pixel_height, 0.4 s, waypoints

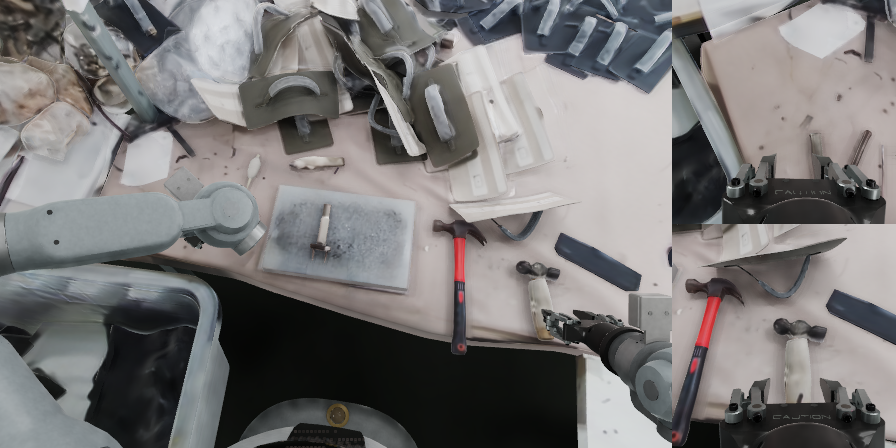R 399 772 181, 2 87 50, 100 0 -3, 56. L -273 812 362, -39 87 31, 62 0 79, 41. Camera 870, 0 91 42, 100 0 0

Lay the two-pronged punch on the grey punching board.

R560312098500500500501 L227231050500511500501
